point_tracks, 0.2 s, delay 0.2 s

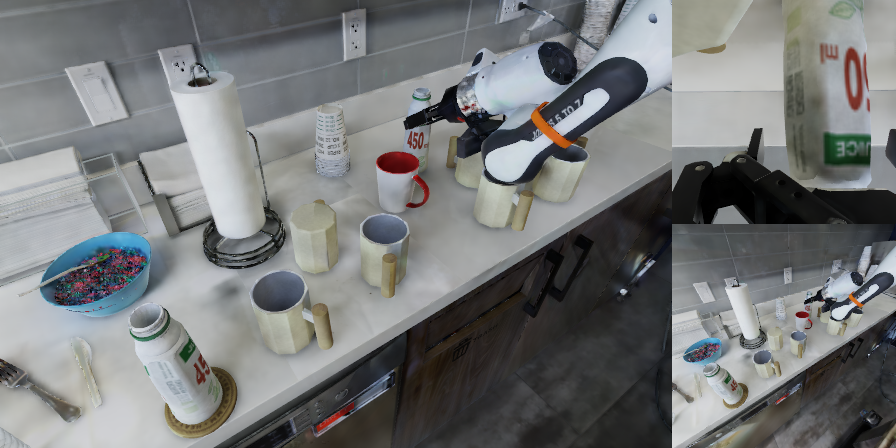R 196 -240 873, -39 -1 92, -86 36 -37, 88. Camera 521, -5 -76 -65
0: (456.4, 105.7, 0.763)
1: (438.4, 114.5, 0.893)
2: (402.3, 126.5, 0.853)

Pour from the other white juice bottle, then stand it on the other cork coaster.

0: (450.2, 105.5, 0.774)
1: (433.5, 114.4, 0.904)
2: (397.7, 126.3, 0.865)
